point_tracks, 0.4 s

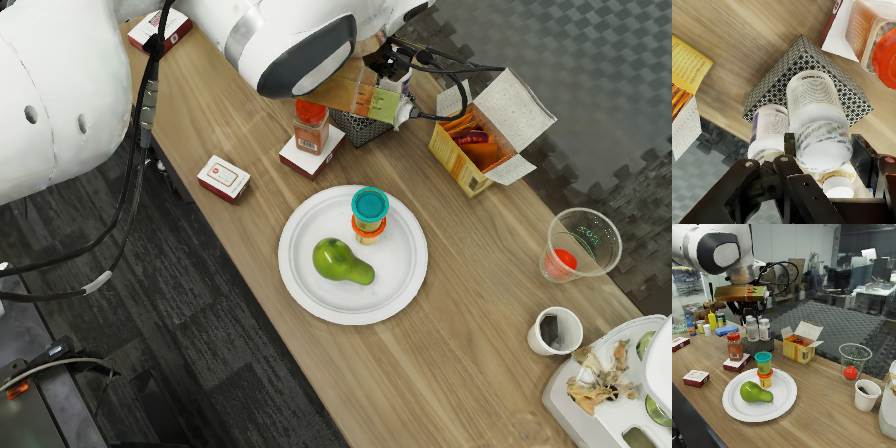R 36 -211 808, 10 8 99, -95 -28 12, 40. Camera 833, 0 -38 -93
0: (356.7, 37.2, 0.689)
1: (382.8, 77.1, 0.805)
2: (341.6, 66.2, 0.812)

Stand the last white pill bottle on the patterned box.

0: (355.7, 45.7, 0.705)
1: (369.0, 78.0, 0.823)
2: (355.2, 74.2, 0.825)
